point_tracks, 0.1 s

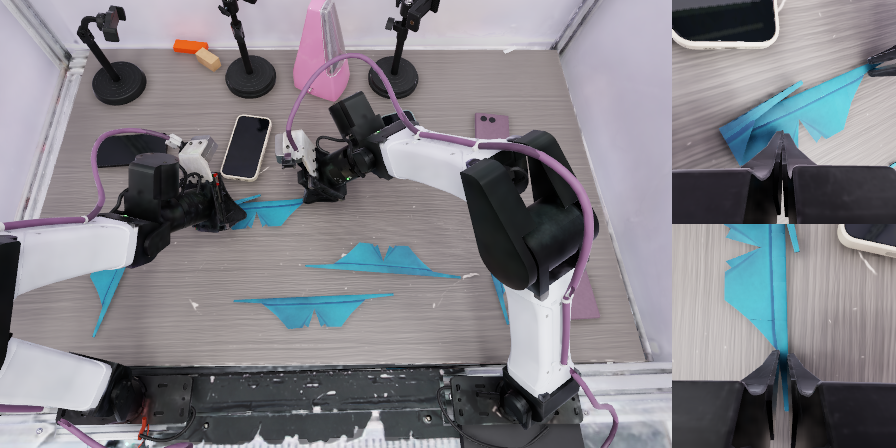R -55 -54 766, -77 30 56, -6 -91 40, 8. L -183 -23 751, 48 -28 83, 87 4 -49, 0. Camera 709, 1 -38 -92
0: (357.8, 172.9, 0.699)
1: (307.9, 202.4, 0.760)
2: (307.4, 189.5, 0.772)
10: (189.1, 230.2, 0.651)
11: (243.2, 211.9, 0.746)
12: (235.1, 211.6, 0.756)

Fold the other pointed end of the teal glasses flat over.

0: (345.5, 163.3, 0.671)
1: (306.3, 197.7, 0.752)
2: (306.1, 188.1, 0.760)
10: (188.3, 233.0, 0.653)
11: (241.9, 216.3, 0.750)
12: (233.9, 216.1, 0.760)
